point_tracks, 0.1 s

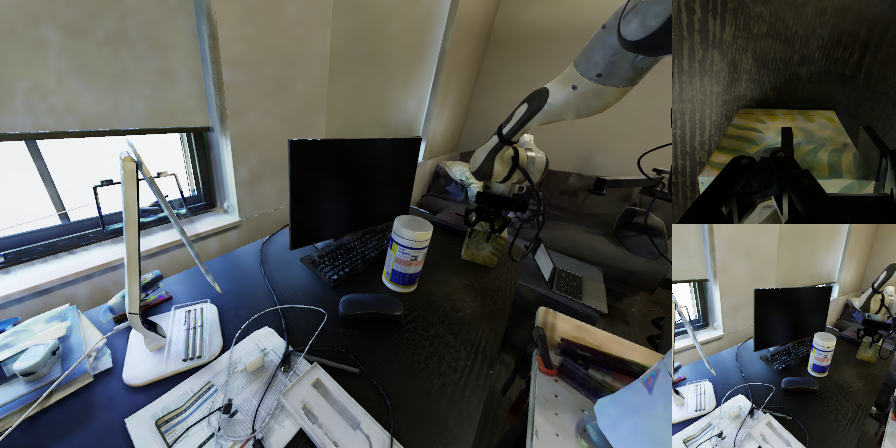R 497 46 894, -8 89 45, -90 -26 36, 51. Camera 515, 8 -89 -45
0: (490.8, 205.4, 0.840)
1: (490.1, 240.1, 0.881)
2: (467.7, 234.4, 0.907)

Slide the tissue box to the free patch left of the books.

0: (491.4, 205.5, 0.832)
1: (496.7, 242.0, 0.867)
2: (462.4, 233.3, 0.906)
